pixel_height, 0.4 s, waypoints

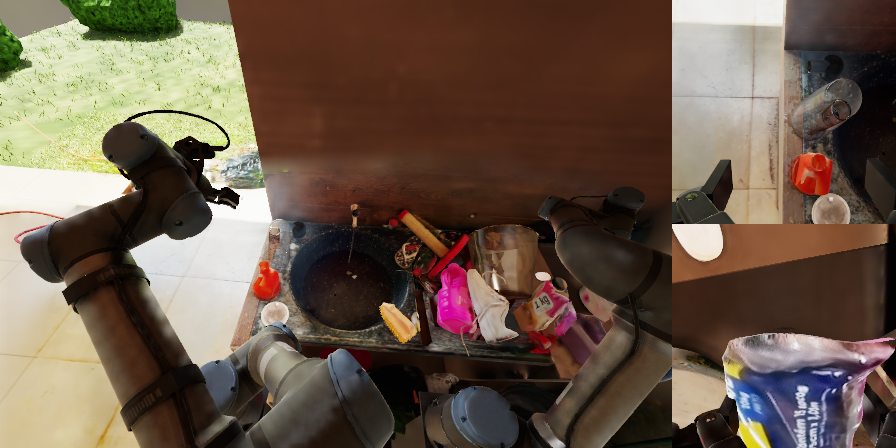R 939 818 621, 29 95 9, 21 -15 97, 76. L -299 511 524, 5 88 48, 100 -3 -7, 87. Camera 931, 1 74 67, 100 -2 0

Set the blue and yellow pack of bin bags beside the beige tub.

R583251113500500500512 L218205421500500500501
